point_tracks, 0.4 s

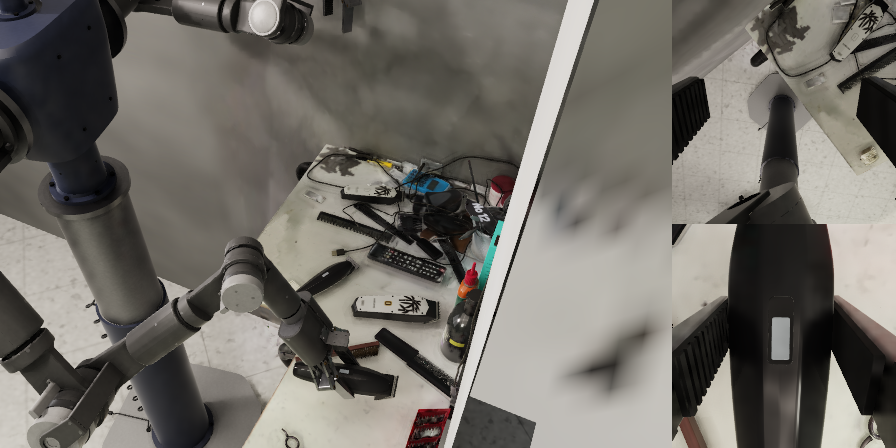R 25 273 1067, 47 68 56, -22 70 -68, 49. L 3 -435 1316, -2 70 72, 49 63 -60, 75. Camera 1057, 0 -69 -72
0: (316.7, 340.1, 1.000)
1: (353.9, 362.7, 1.090)
2: (346.0, 397.0, 1.044)
10: (338.4, -32.3, 1.230)
11: (348.2, 32.8, 1.287)
12: (326.7, 13.9, 1.344)

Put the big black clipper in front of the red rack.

0: (316.8, 349.4, 1.010)
1: (353.6, 373.8, 1.096)
2: (346.5, 403.1, 1.056)
10: (338.4, -32.2, 1.230)
11: (348.2, 32.9, 1.287)
12: (326.8, 13.8, 1.344)
